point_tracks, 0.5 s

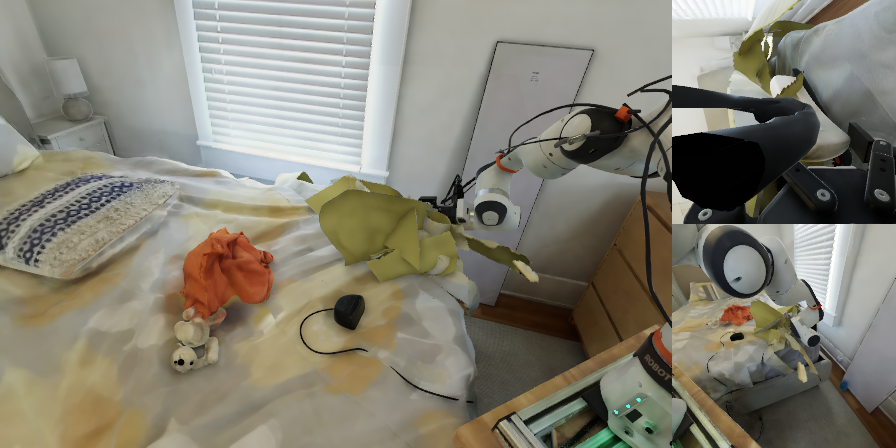R 256 -27 1241, -89 -3 45, 17 90 40, 75. Camera 712, 4 -83 -56
0: (443.7, 216.9, 1.188)
1: (407.3, 203.8, 1.222)
2: (409.7, 228.4, 1.260)

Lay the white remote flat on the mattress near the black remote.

0: (442.7, 216.3, 1.198)
1: (407.1, 202.8, 1.227)
2: (408.2, 226.0, 1.266)
